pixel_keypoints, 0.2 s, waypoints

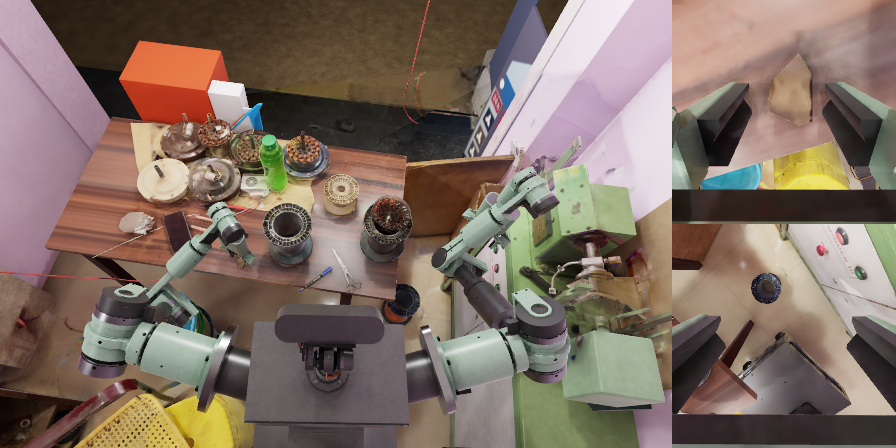R 444 39 1278, -1 45 89, 70 64 -32, 75. L -328 115 1417, -3 45 89, 87 45 -20, 49. Camera 1345, 2 -46 -89

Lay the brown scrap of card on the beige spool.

L399531507413558507399546506
